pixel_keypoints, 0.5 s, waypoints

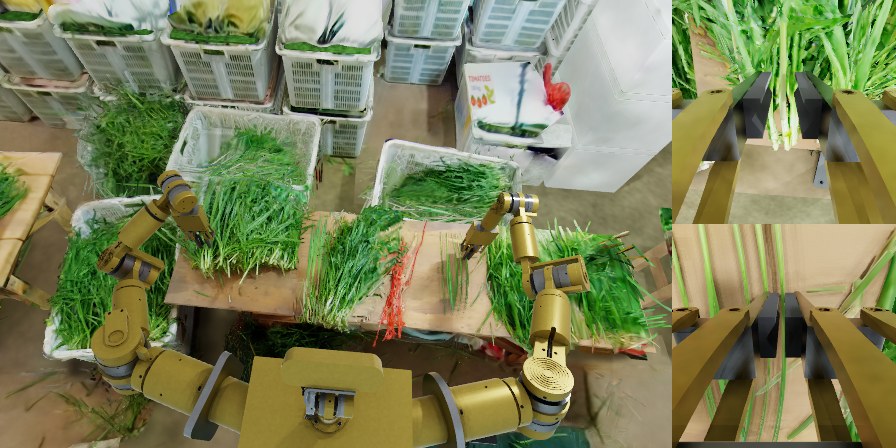R 503 123 1551, -3 50 86, 100 8 -2, 4. L -456 70 1404, -3 50 87, 100 0 3, 18. Camera 1420, 3 -50 -86

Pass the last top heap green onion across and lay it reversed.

R639526500627547500631548500 L362507506378532506364532506
